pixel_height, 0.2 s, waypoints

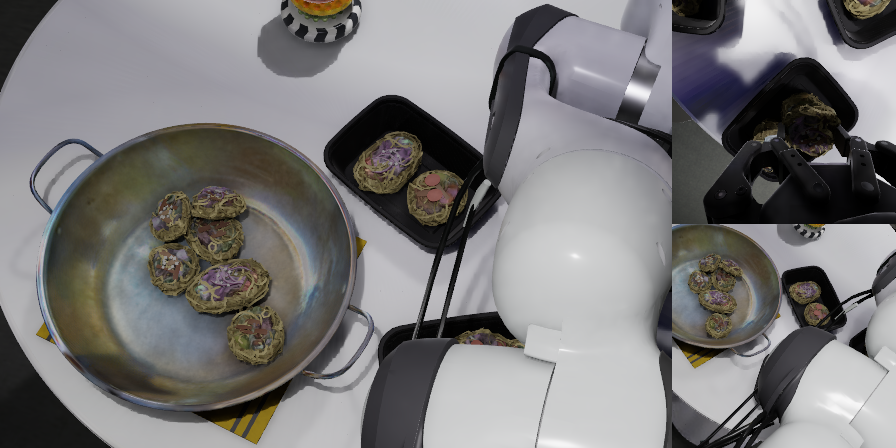R 300 1008 587, 1 100 -1, -29 2 96, 59. Camera 1105, 0 88 47, 100 0 0

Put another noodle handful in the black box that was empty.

R606186083501500501461
